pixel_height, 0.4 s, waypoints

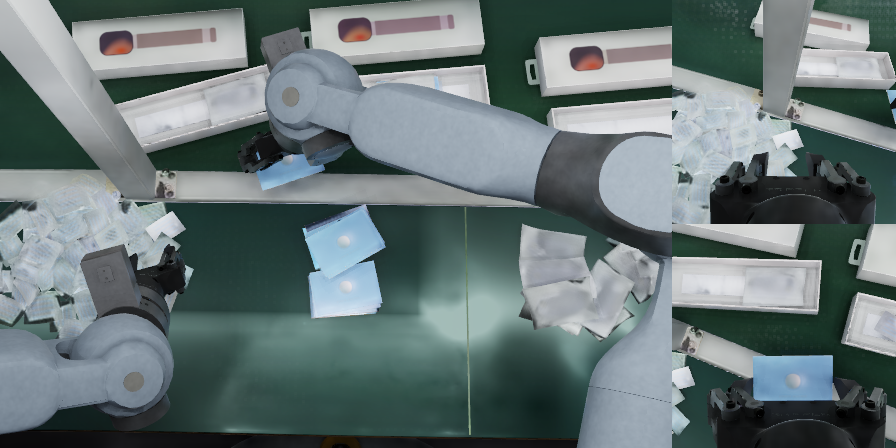R -64 1181 357, -14 99 8, 93 11 35, 86. L -228 1160 227, -8 85 52, 96 -6 26, 42. Camera 1265, 0 97 22, 100 0 0

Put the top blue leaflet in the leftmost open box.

R242091074507511513497 L152253105500500500501
